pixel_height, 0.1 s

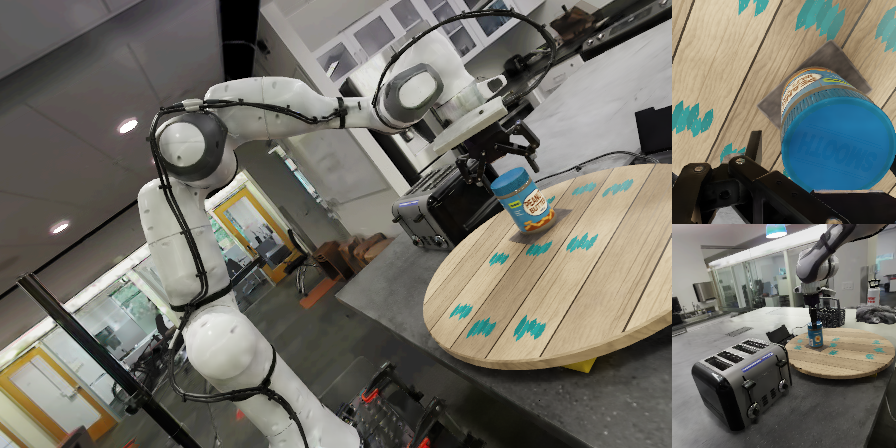R 253 267 712, 0 100 -1, -83 0 56, 88. Camera 432, -12 15 98, 78 62 0

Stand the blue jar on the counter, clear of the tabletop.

R515189154501500500500
